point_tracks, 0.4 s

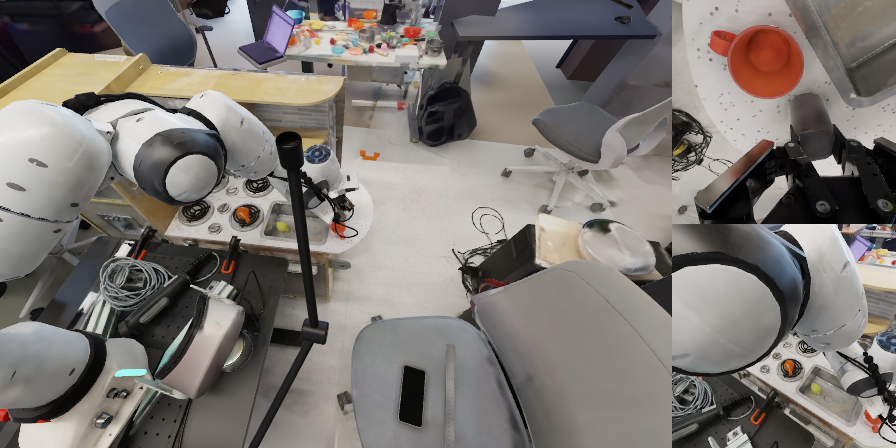R 21 -59 987, 19 37 91, -74 -56 38, 33. Camera 834, 1 -57 -82
0: (335.4, 193.2, 0.878)
1: (346.9, 212.2, 0.977)
2: (336.3, 204.6, 0.997)

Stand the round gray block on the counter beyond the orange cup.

0: (336.1, 193.9, 0.882)
1: (343.8, 210.8, 0.987)
2: (339.8, 207.9, 0.995)
